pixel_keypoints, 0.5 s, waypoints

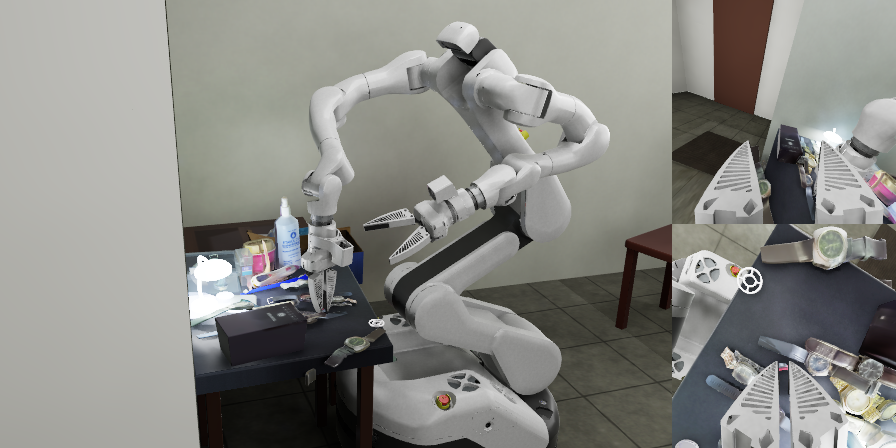R -36 220 1906, -1 94 34, -71 23 -67, 16. L 103 44 1676, -89 42 -18, -41 -56 72, 119. Camera 877, 0 -94 -34

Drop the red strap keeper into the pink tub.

R479510498483571496475575499
